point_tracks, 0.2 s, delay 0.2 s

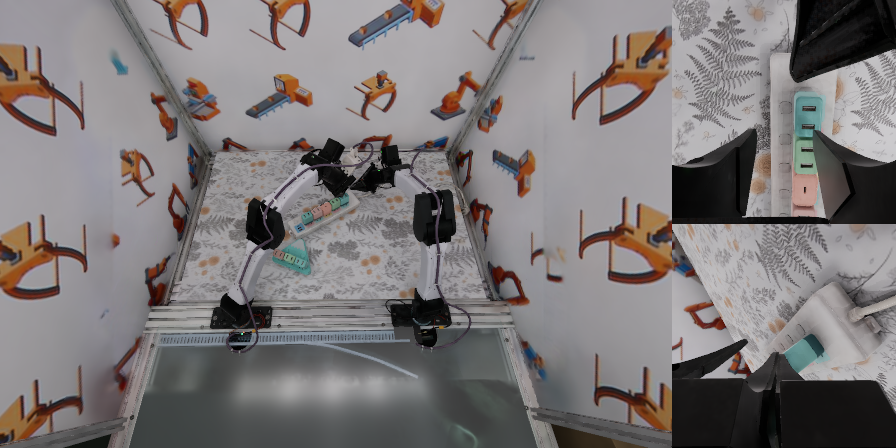R 70 -151 1053, -67 0 75, 56 66 50, 0. L 11 -137 1033, 44 10 89, 56 74 -37, 51. Camera 943, 1 -48 -87
0: (376.9, 182.9, 0.964)
1: (352.2, 184.5, 1.048)
2: (354.8, 188.1, 1.058)
10: (324.0, 181.7, 0.926)
11: (343.9, 195.6, 1.020)
12: (333.7, 183.1, 1.046)

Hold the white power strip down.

0: (376.9, 182.9, 0.963)
1: (352.2, 184.6, 1.048)
2: (354.8, 188.2, 1.058)
10: (325.4, 183.0, 0.929)
11: (345.1, 197.9, 1.021)
12: (335.4, 185.4, 1.048)
